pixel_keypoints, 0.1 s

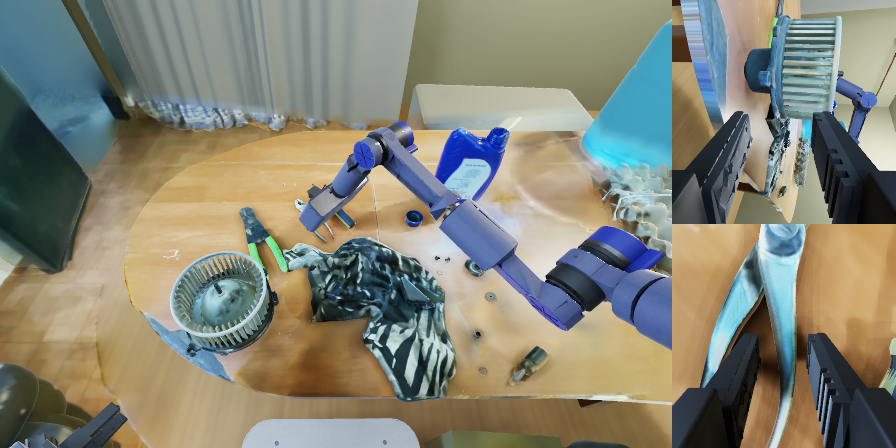R -40 -16 778, -32 35 88, 66 -58 48, 21. L -302 263 429, 47 -52 71, 12 -76 -63, 26. Base. Head 0 52. Camera 612, 1 -63 -78

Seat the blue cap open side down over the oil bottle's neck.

R500458496479495499488484494 L169902500272782503281799497 B500500500 E500500
